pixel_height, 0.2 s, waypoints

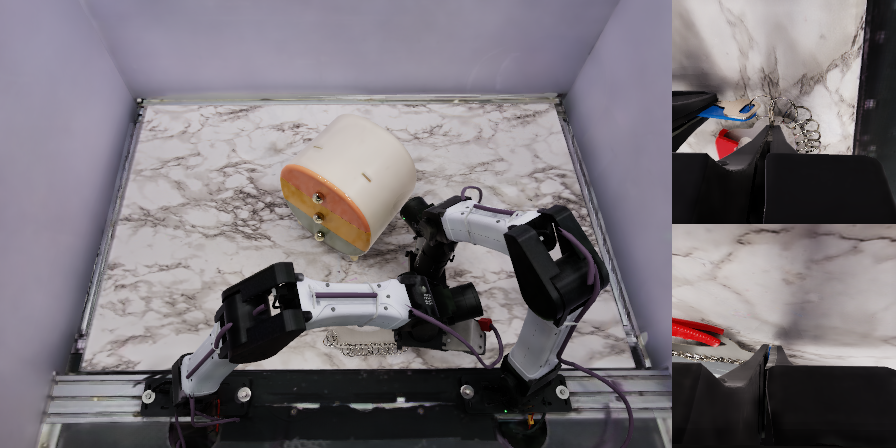R 161 947 334, -20 94 -27, 98 16 -15, 3. L 142 933 276, 23 97 8, -14 12 -98, 3. Camera 965, 0 87 49, 100 0 0

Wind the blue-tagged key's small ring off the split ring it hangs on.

R414308019502500501497 L408335031500500500497
